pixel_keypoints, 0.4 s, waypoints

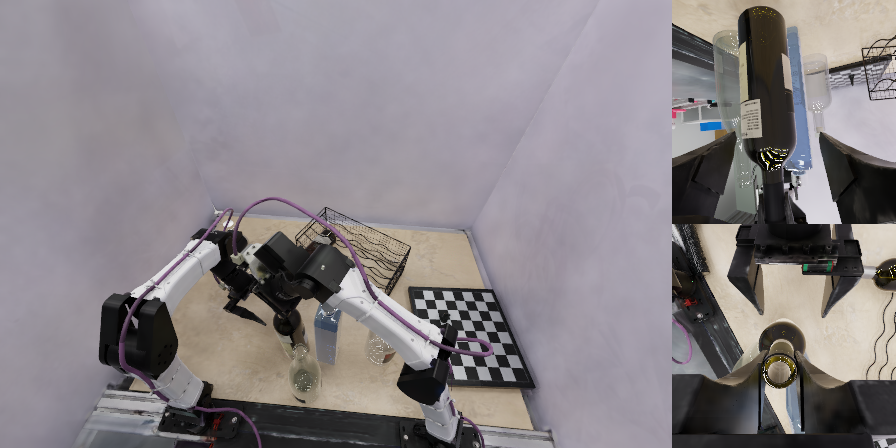R -133 186 626, -54 36 76, 46 -63 63, 28. L -173 222 716, 56 73 40, 49 -67 55, 87. Camera 873, 3 -70 -72

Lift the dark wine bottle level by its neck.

R467606497442623512446612484 L403583496447604494420658474
